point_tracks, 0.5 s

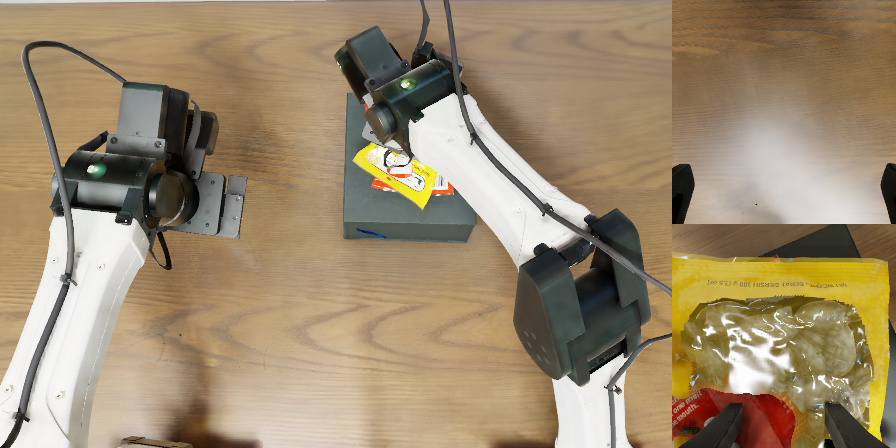R 107 -122 871, 21 -7 97, 90 40 -17, 35. L -166 -25 771, 6 1 100, 99 11 -6, 90. Camera 917, -2 -33 -94
0: (406.0, 125.9, 0.754)
1: (397.1, 125.4, 0.875)
2: (434.7, 140.8, 0.866)
10: (164.2, 198.7, 0.651)
11: (242.2, 208.2, 0.767)
12: (151.8, 198.2, 0.774)

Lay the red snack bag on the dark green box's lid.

0: (405.4, 126.4, 0.755)
1: (389.8, 123.3, 0.878)
2: (441.3, 144.5, 0.865)
10: (164.2, 198.7, 0.651)
11: (242.3, 208.2, 0.767)
12: (151.7, 198.2, 0.774)
